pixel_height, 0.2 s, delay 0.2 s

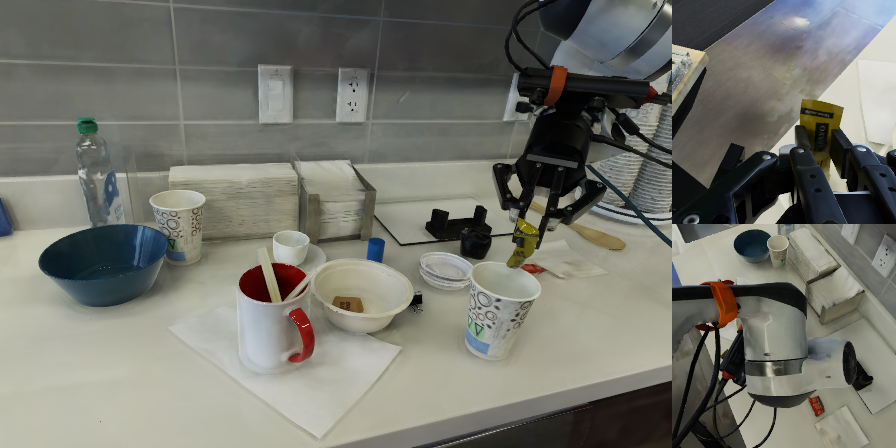R 248 219 455, -39 63 -67, -86 2 52, 21. Camera 407, 3 44 90, 100 -7 0

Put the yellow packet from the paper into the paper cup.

R508266139499502503485
